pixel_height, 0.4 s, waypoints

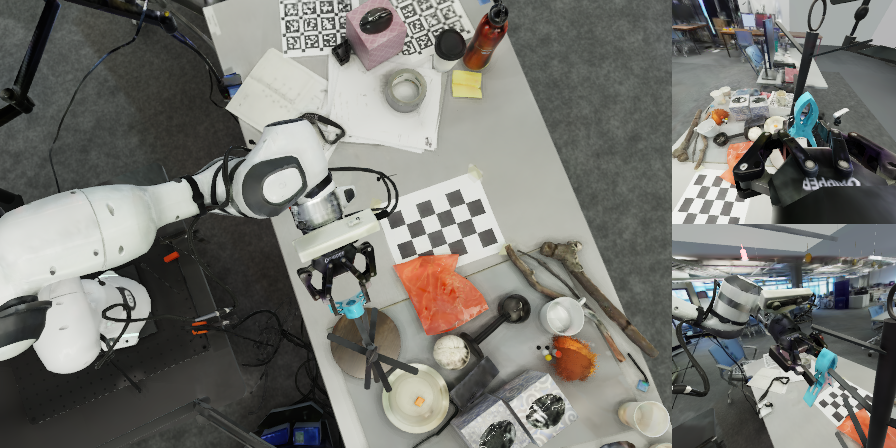R 19 1061 36, 31 48 -82, -92 -6 -39, 56. Camera 1465, -1 99 17, 100 1 0

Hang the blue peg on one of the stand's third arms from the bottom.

R354312391500499500460
